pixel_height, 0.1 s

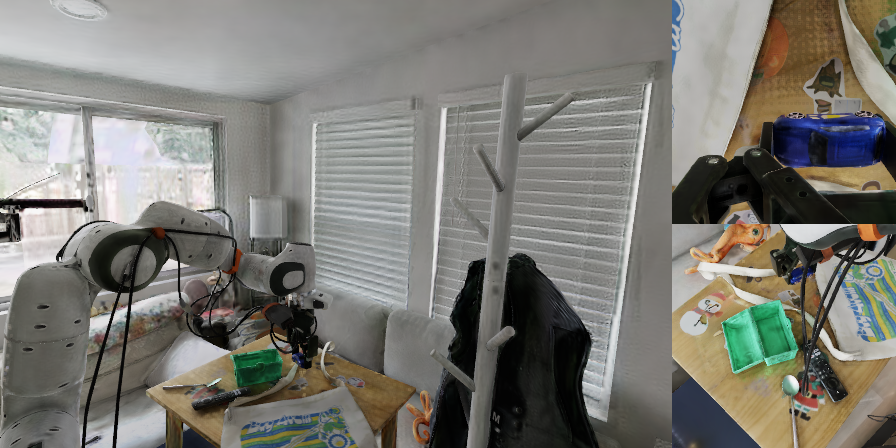R -84 534 991, 3 100 0, -57 2 82, 68. Camera 618, 0 13 99, 100 -3 0

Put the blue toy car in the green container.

R291356096500474503460
